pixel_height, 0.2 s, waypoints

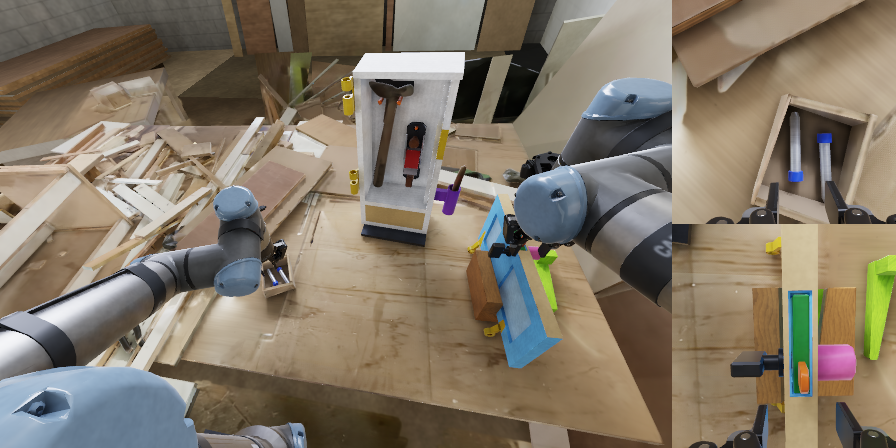R 343 492 335, 0 100 0, 99 0 -15, 50. L -259 634 424, -11 98 17, 84 0 54, 35. Camera 734, -8 74 67, 99 10 0

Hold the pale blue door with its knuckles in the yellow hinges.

R520263196500500500499 L268268100500500500501
